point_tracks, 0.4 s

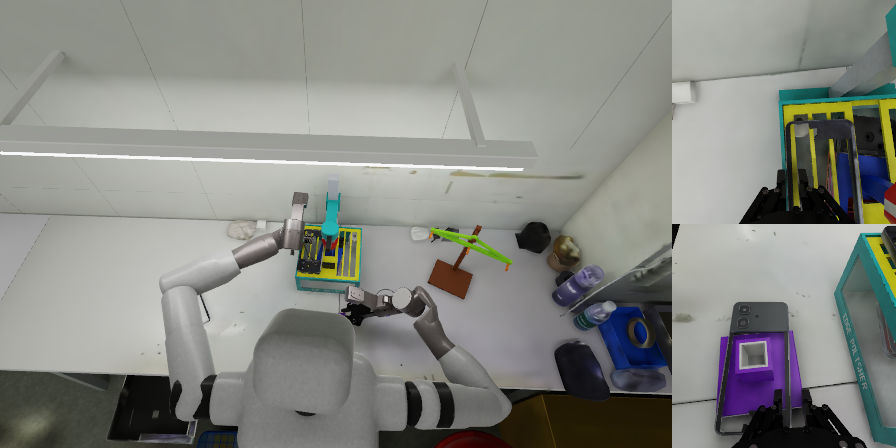R 29 306 1235, -72 31 62, 13 -82 56, 20. L -120 56 1292, 5 10 99, 99 9 -6, 12. Camera 1235, 1 -57 -82
0: (372.3, 308.7, 1.161)
1: (343.7, 320.1, 1.224)
2: (345.1, 308.9, 1.246)
10: (296.9, 237.8, 1.172)
11: (306.7, 240.2, 1.291)
12: (297.6, 239.4, 1.292)

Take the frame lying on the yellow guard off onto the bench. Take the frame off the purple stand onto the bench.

0: (371.7, 311.4, 1.174)
1: (343.5, 322.2, 1.237)
2: (344.7, 312.0, 1.258)
10: (296.6, 240.8, 1.188)
11: (305.6, 243.1, 1.306)
12: (297.7, 242.5, 1.308)
